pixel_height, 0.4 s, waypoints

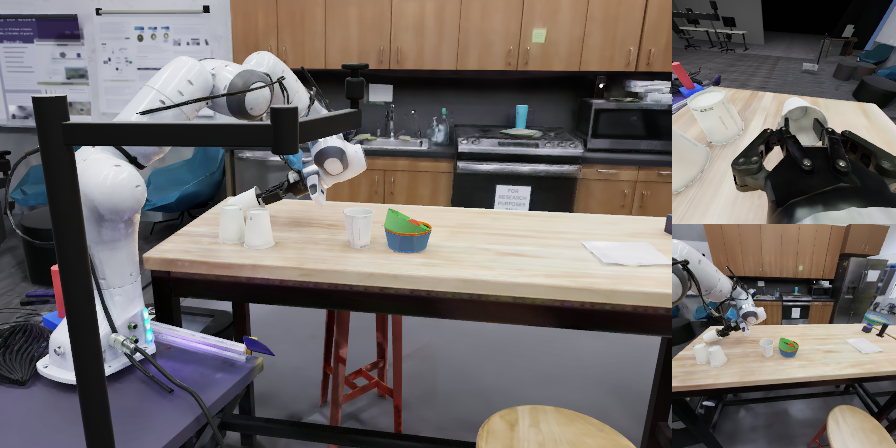R -232 415 1579, -91 40 9, 8 -3 100, 46. Camera 481, 0 29 96, 100 0 0

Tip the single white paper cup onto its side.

R257206051500500500501
